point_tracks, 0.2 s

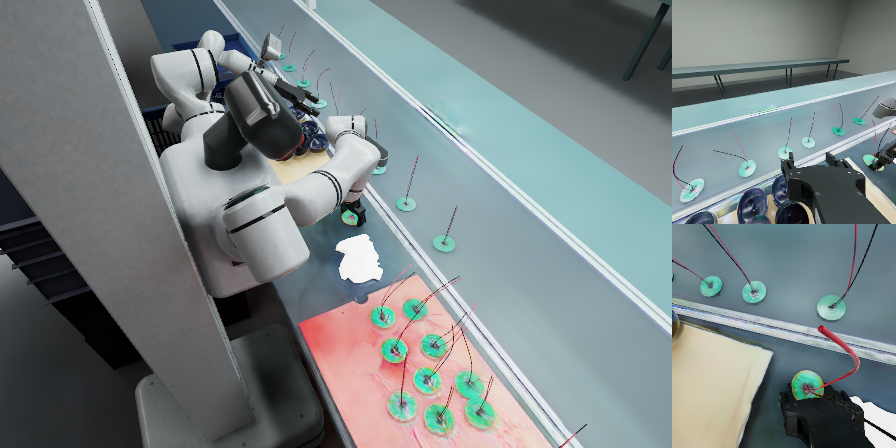R 45 -25 1189, 5 57 82, 65 60 -46, 63. L -66 -350 1246, 82 34 45, 6 74 -67, 64. Camera 869, 0 -68 -73
0: (351.0, 187.7, 1.091)
1: (342.2, 206.3, 1.208)
2: (361.9, 223.9, 1.170)
10: (277.8, 85.8, 1.192)
11: (314.0, 113.8, 1.218)
12: (313.4, 98.0, 1.274)

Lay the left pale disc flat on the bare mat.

0: (350.8, 187.7, 1.091)
1: (341.8, 206.3, 1.209)
2: (361.7, 224.0, 1.170)
